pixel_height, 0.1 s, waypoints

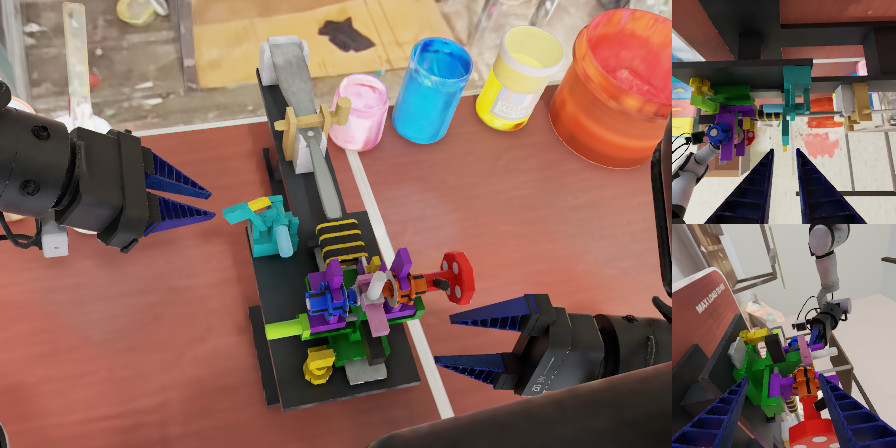R 209 635 274, -100 1 -4, -2 -97 22, 72. L -59 587 390, 78 60 20, -24 -1 97, 24. Camera 856, 11 83 54, 99 -14 0

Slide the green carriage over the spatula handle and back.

R424350211519505501501 L202206269500501500499
